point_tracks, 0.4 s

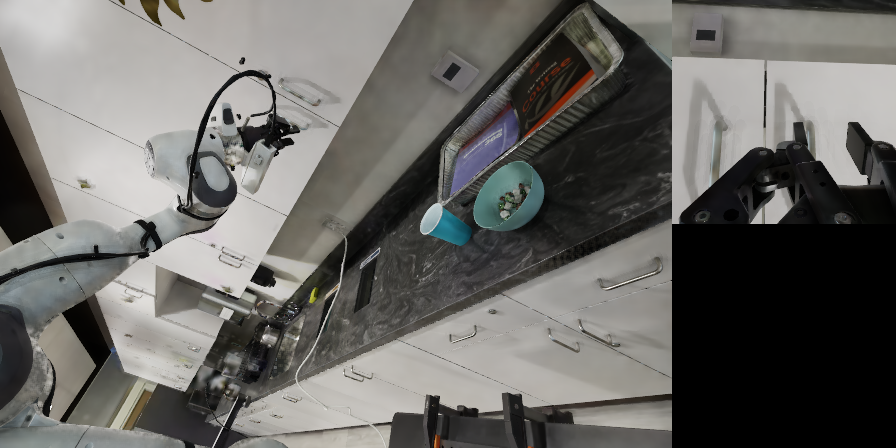R -112 -224 825, 67 -31 68, -44 57 70, 36. Camera 529, -88 -43 -20
0: (251.9, 142.3, 0.744)
1: (295.7, 127.2, 0.806)
2: (288.0, 143.9, 0.845)

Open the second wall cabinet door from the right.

0: (254.7, 133.3, 0.762)
1: (296.7, 118.5, 0.825)
2: (289.2, 135.5, 0.863)
